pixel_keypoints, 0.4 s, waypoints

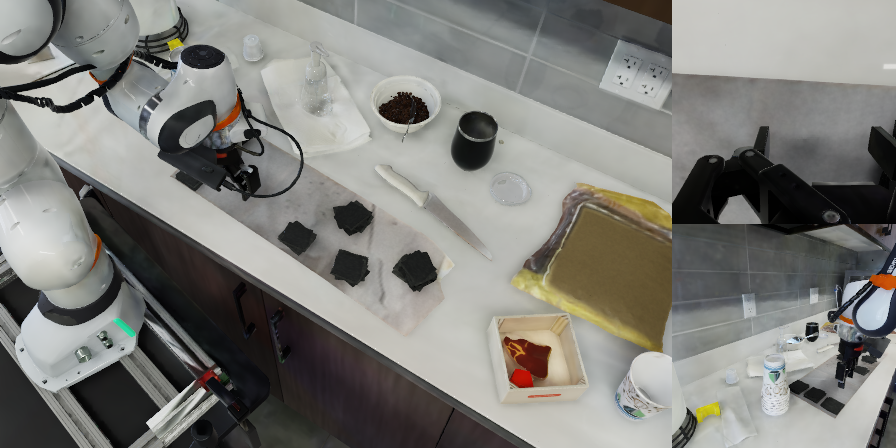R -211 -71 1272, -1 57 82, -83 -46 31, 75. Camera 1043, 0 -57 -82

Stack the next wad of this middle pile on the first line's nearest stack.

R445442461470512466430485462
